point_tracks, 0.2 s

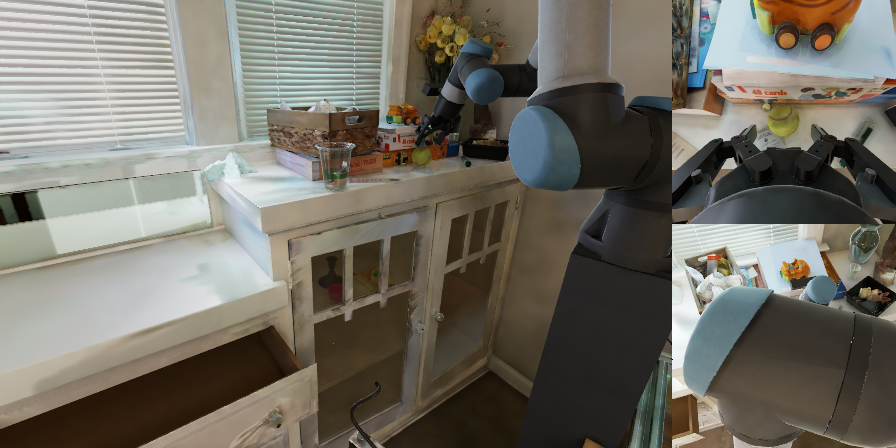R 290 -251 1074, -25 67 70, 84 -21 50, 85. Camera 637, 0 -93 -38
0: (447.2, 108.7, 0.991)
1: (416.8, 145.1, 1.048)
2: (440.5, 142.0, 1.101)

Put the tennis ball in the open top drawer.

0: (445.5, 112.3, 0.998)
1: (415.5, 148.3, 1.056)
2: (439.1, 145.0, 1.108)
